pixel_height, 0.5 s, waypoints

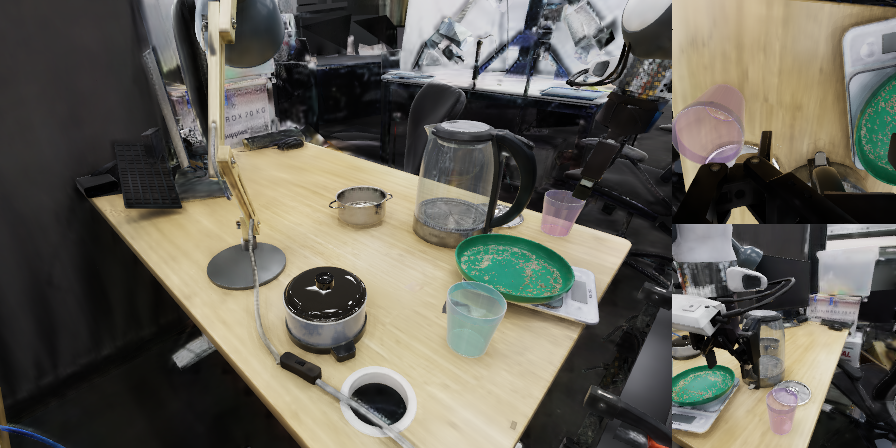R 429 260 575, -13 99 9, -67 -2 -74, 84. Camera 406, -1 49 87, 100 2 0

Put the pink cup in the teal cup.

R571185111504509500501
